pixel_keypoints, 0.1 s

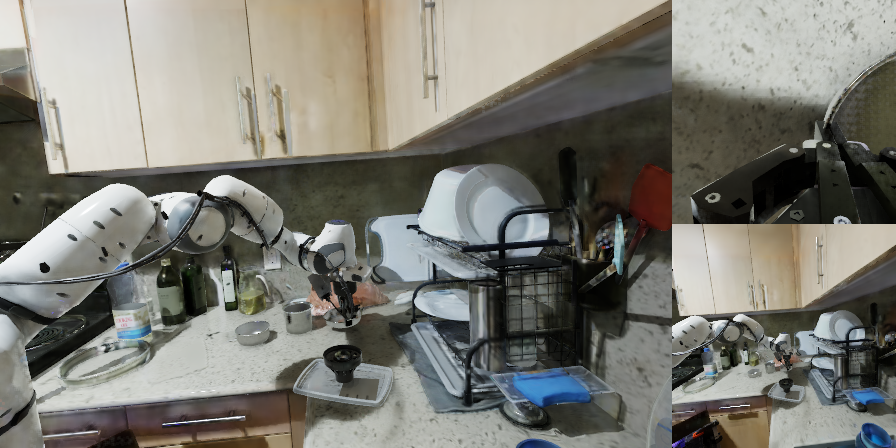R 40 317 1065, 9 94 33, -31 -28 91, 3. Camera 481, -7 -99 -11

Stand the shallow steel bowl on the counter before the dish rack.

R501597451504649457503645449
